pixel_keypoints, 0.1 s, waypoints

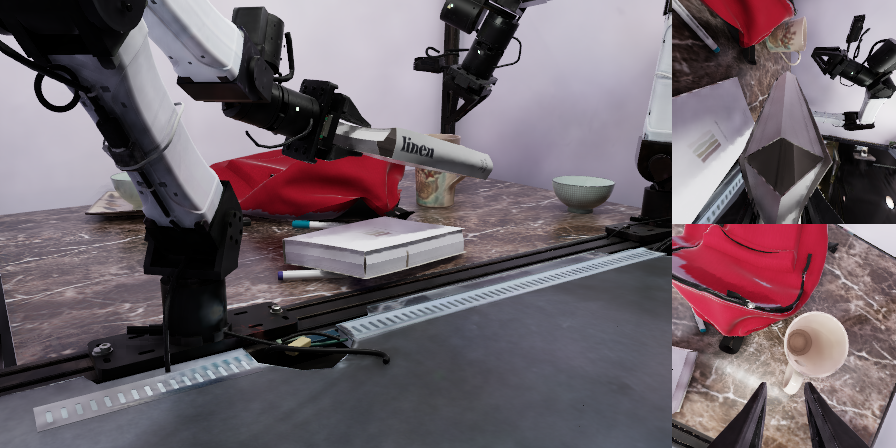R 216 -201 1112, -37 78 50, 52 -28 81, 39. L 28 -117 810, 76 18 63, 29 -96 -8, 36. Camera 269, -1 -97 -25

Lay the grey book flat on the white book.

R640244502599333504613326507 L430351474513366473501422470
